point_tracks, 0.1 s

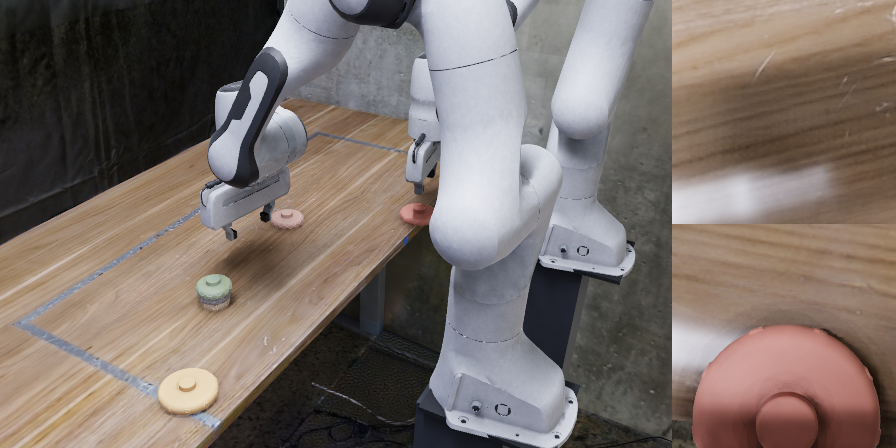R 198 -96 1489, 0 87 50, 39 -46 80, 76. L -170 1 1315, 0 85 53, 67 -39 63, 75. Camera 757, 0 -87 -50
0: (429.0, 129.7, 1.429)
1: (419.0, 189.5, 1.451)
2: (431.5, 171.7, 1.527)
10: (244.5, 169.9, 1.252)
11: (266.7, 215.3, 1.345)
12: (230.2, 234.5, 1.285)

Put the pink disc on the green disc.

0: (428.9, 129.8, 1.429)
1: (418.7, 189.8, 1.450)
2: (431.5, 171.7, 1.528)
10: (258.1, 158.3, 1.284)
11: (280.8, 205.5, 1.373)
12: (241.7, 221.6, 1.315)
